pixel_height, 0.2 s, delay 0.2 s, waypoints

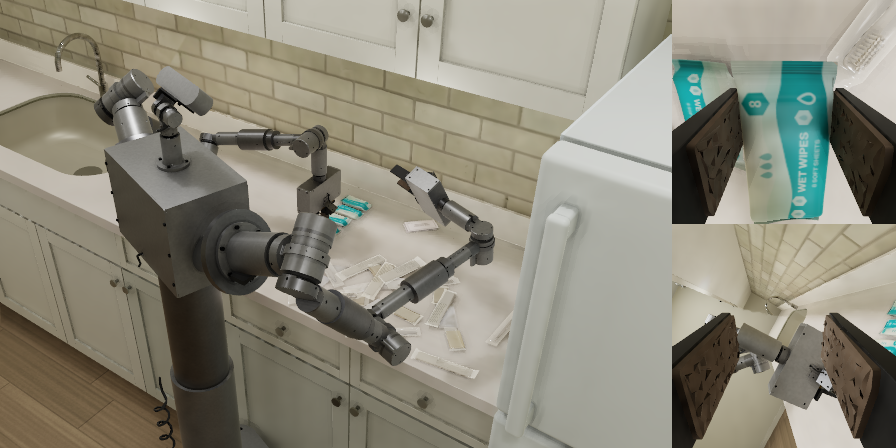R 166 984 1655, -59 -1 81, 40 87 30, 42. L -47 1214 1761, -1 100 1, -57 0 -82, 41. Camera 1275, 0 56 83, 100 0 0

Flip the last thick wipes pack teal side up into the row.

R398177289499500500499 L320234032500500500495
